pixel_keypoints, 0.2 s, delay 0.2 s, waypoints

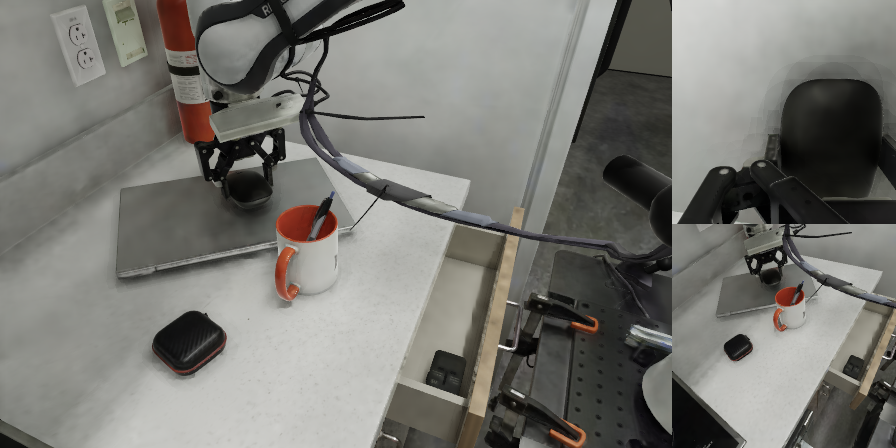R -148 -60 804, 1 79 62, -87 31 -39, 68. Camera 667, 0 -79 -61

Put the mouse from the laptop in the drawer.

R487316455503418443475424475
